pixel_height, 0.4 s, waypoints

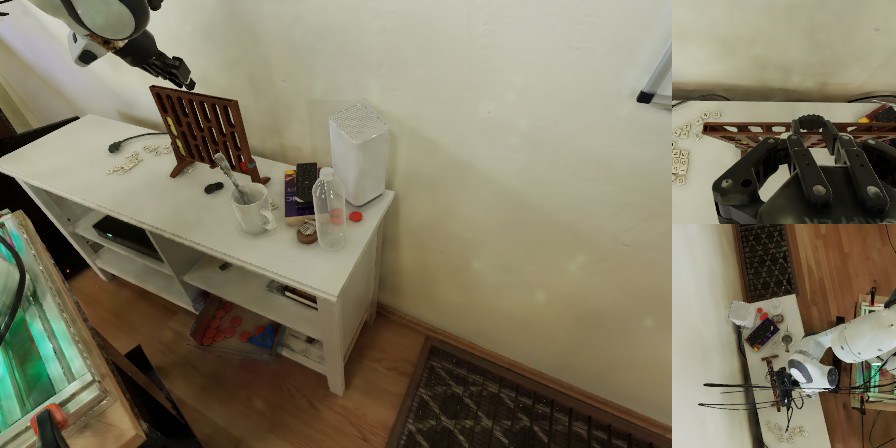R -354 296 772, 27 78 56, 90 0 -43, 31. Camera 570, -3 70 72, 100 4 0

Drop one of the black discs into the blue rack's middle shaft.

R185084271500500501469
